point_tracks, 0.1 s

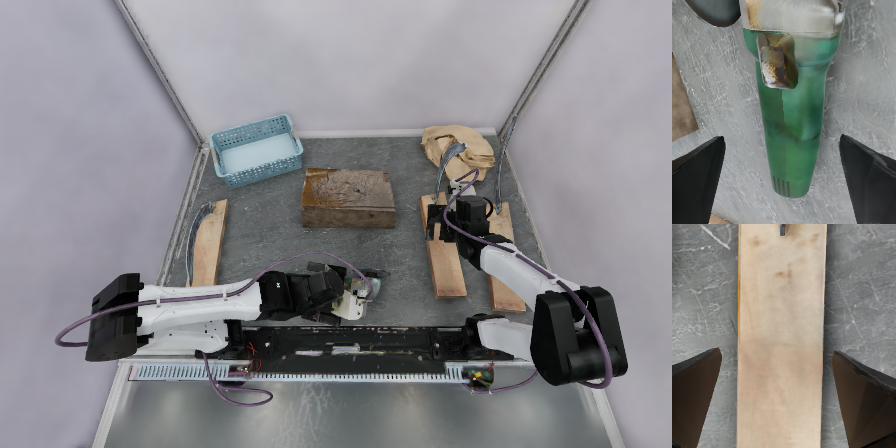R 315 9 885, 2 -32 95, 100 -2 -3, 86. L -33 163 792, 43 6 90, -11 99 -1, 86. Camera 855, -3 -49 -87
0: (458.9, 242.6, 0.771)
1: (425.8, 227.4, 0.886)
2: (462.4, 226.7, 0.883)
10: (298.3, 293.4, 0.684)
11: (321.0, 306.8, 0.791)
12: (325.4, 266.3, 0.792)

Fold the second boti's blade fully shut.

0: (464.8, 224.9, 0.714)
1: (428.5, 210.0, 0.829)
2: (467.9, 208.8, 0.825)
10: (298.3, 293.4, 0.684)
11: (321.0, 306.8, 0.791)
12: (325.4, 266.4, 0.792)
